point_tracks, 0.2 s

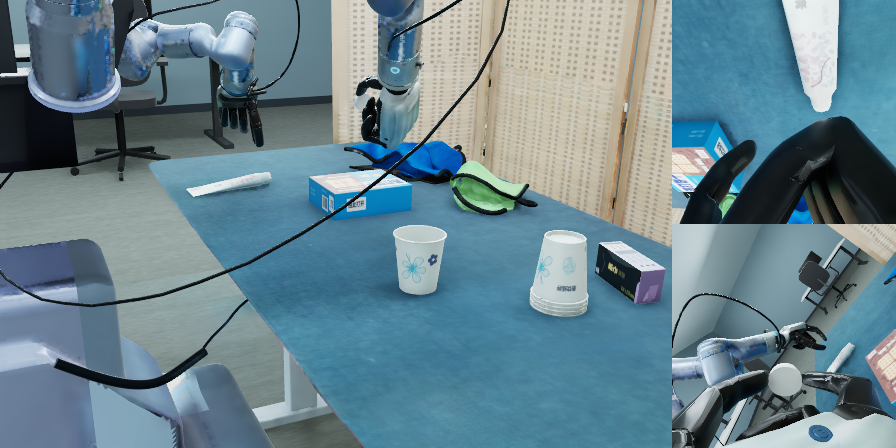R 45 -197 1143, -52 -35 78, 42 69 59, 26, tips 3 99 110, -8 123 142, -19 81 100, -37 87 96, -48 85 69. L -163 -169 1466, 43 83 35, -27 -25 93, 46, tips 2 92 120, 15 130 145, 23 81 93, 34 84 74, 48 88 61. Camera 403, 0 -95 -31
0: (408.8, 118.8, 1.050)
1: (358.0, 89.5, 1.129)
2: (369.6, 112.3, 1.157)
3: (0.003, 0.099, 0.110)
4: (-0.008, 0.123, 0.142)
5: (-0.019, 0.081, 0.100)
6: (-0.037, 0.087, 0.096)
7: (-0.048, 0.085, 0.069)
10: (228.6, 89.3, 1.424)
11: (254.1, 139.6, 1.496)
12: (259.5, 144.2, 1.435)
13: (0.002, 0.092, 0.120)
14: (0.015, 0.130, 0.145)
15: (0.023, 0.081, 0.093)
16: (0.034, 0.084, 0.074)
17: (0.048, 0.088, 0.061)

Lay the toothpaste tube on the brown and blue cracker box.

0: (408.6, 118.9, 1.050)
1: (358.6, 91.0, 1.131)
2: (368.7, 111.0, 1.155)
10: (228.8, 97.1, 1.435)
11: (248.4, 147.6, 1.513)
12: (257.0, 153.4, 1.448)
14: (0.016, 0.129, 0.145)
